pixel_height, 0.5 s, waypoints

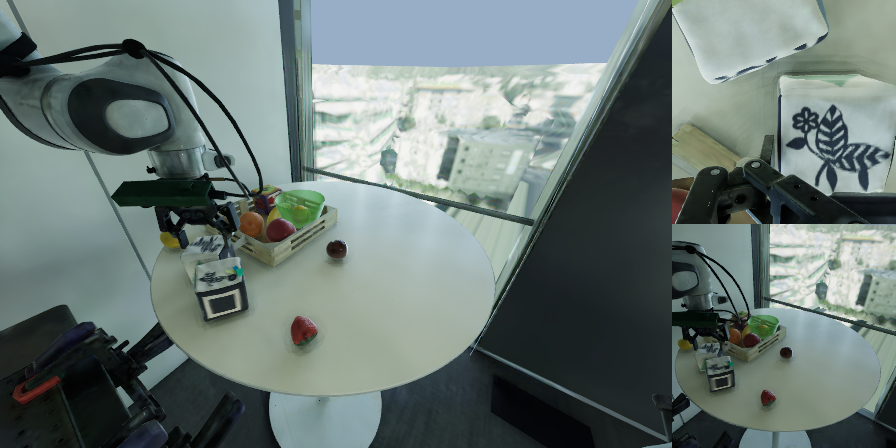R -275 305 415, 0 100 0, -100 0 -7, 88. Camera 377, 2 50 87, 100 -3 0

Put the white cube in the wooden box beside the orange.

R209252061500500500500
